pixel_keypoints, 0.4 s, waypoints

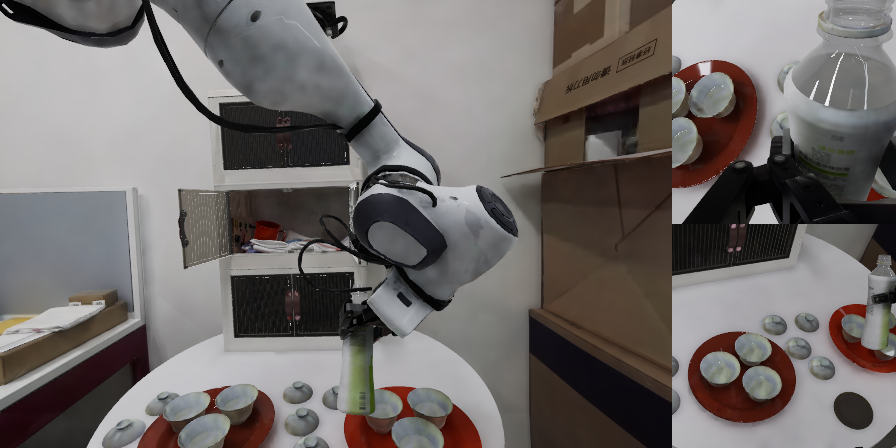R 41 206 535, -42 65 63, 90 26 34, 56. Camera 459, -4 -100 -6

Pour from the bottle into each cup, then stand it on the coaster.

R573639498526692484544703448
